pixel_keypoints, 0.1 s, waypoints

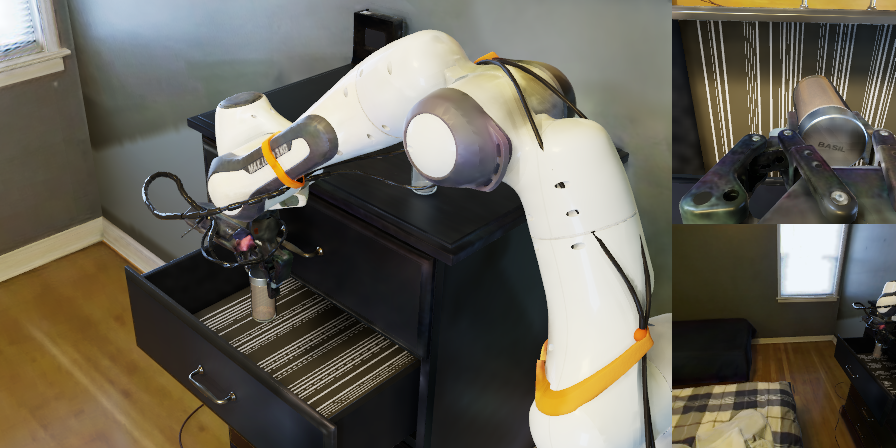R -120 105 1432, 6 84 54, -69 -35 63, 44. Camera 678, 0 -86 -52

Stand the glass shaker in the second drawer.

R424575531437660542427650523
